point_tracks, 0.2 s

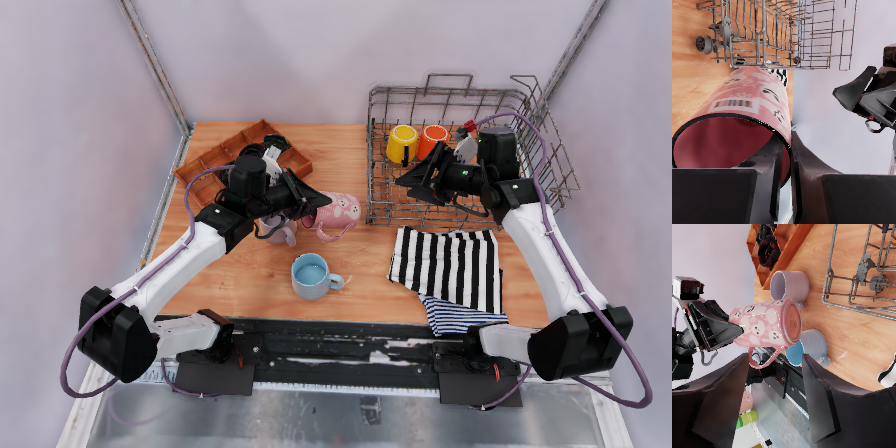R 154 -83 799, -71 -23 67, 58 37 73, 48. L -24 -54 821, 76 -29 59, 42 -47 -78, 6. Camera 928, -1 -52 -85
0: (459.2, 195.4, 0.718)
1: (400.5, 178.3, 0.774)
2: (414.2, 192.2, 0.824)
10: (279.4, 214.5, 0.751)
11: (327.6, 196.7, 0.811)
12: (322.9, 202.9, 0.832)

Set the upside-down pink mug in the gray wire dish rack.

0: (453.3, 202.8, 0.709)
1: (393.3, 182.6, 0.754)
2: (404.4, 197.6, 0.807)
10: (276.3, 212.2, 0.739)
11: (325.8, 188.9, 0.788)
12: (323.4, 193.8, 0.804)
